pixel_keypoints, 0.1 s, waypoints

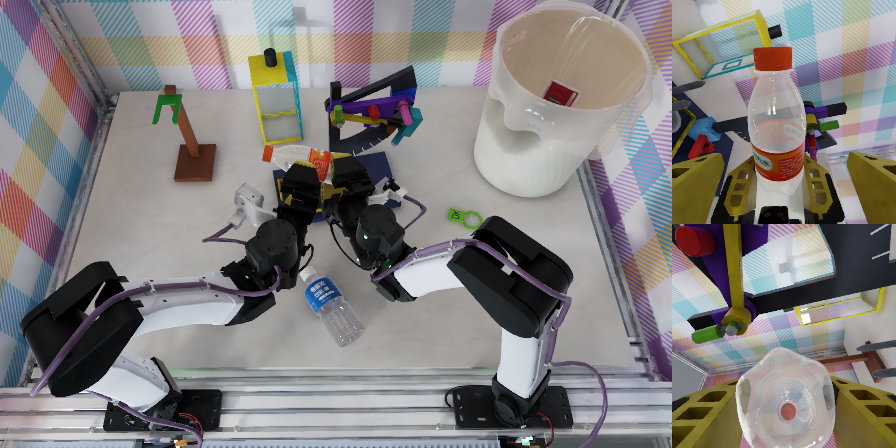R -6 -102 919, -38 -84 40, -25 50 83, 53. L -63 -72 878, 13 -84 53, 23 -50 -84, 90. Camera 948, -1 -50 -87

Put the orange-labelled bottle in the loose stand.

R523499500500400503493432497 L452528503470410501459467505
